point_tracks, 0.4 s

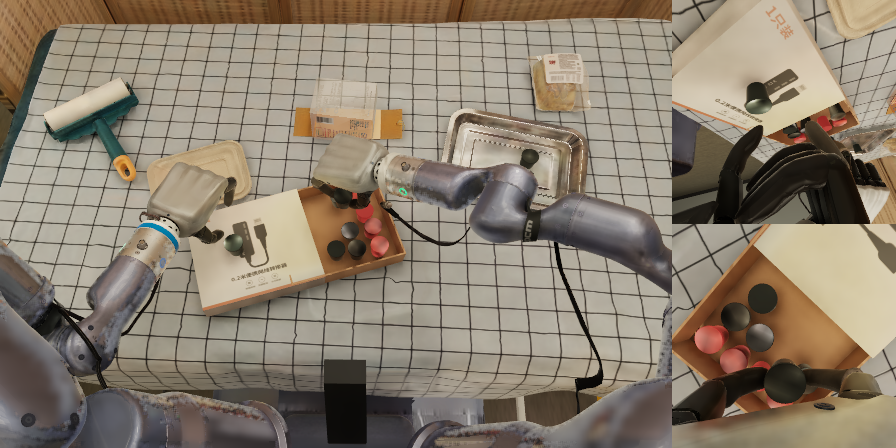R 13 -40 870, -7 55 84, -87 -45 22, 23, tips -1 97 113, -16 119 140, -25 79 102, -36 79 79, -53 78 71. L -174 -10 825, 60 34 72, 26 -94 23, 39, tips 35 90 118, 61 123 134, 54 77 86, 61 79 67, 72 81 52. Camera 860, -2 -41 -91
0: (350.7, 150.4, 0.770)
1: (355.6, 205.1, 0.866)
2: (332.3, 193.4, 0.875)
3: (-0.001, 0.097, 0.113)
4: (-0.016, 0.119, 0.140)
5: (-0.025, 0.079, 0.102)
6: (-0.036, 0.079, 0.079)
7: (-0.053, 0.078, 0.071)
10: (157.4, 186.6, 0.738)
11: (229.0, 199.5, 0.831)
12: (217.0, 235.5, 0.818)
13: (0.035, 0.090, 0.118)
14: (0.061, 0.123, 0.134)
15: (0.054, 0.077, 0.086)
16: (0.061, 0.079, 0.067)
17: (0.072, 0.081, 0.052)

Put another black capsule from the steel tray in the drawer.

0: (349.1, 165.9, 0.812)
1: (348.5, 213.3, 0.910)
2: (338.1, 208.4, 0.915)
10: (170.9, 215.7, 0.767)
11: (239.5, 222.6, 0.861)
12: (226.8, 262.5, 0.846)
14: (0.061, 0.122, 0.134)
